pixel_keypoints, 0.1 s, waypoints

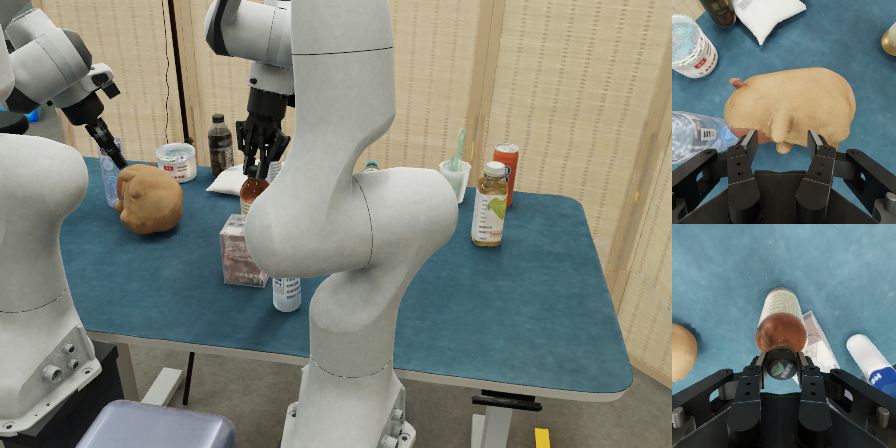R -159 -110 1262, -21 95 25, 76 32 -57, 28. L -474 -145 1376, 33 72 61, 49 42 -76, 52. Camera 713, 0 -87 -49

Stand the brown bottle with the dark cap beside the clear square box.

R433330497419417493426422505 L251332500286410498279391502
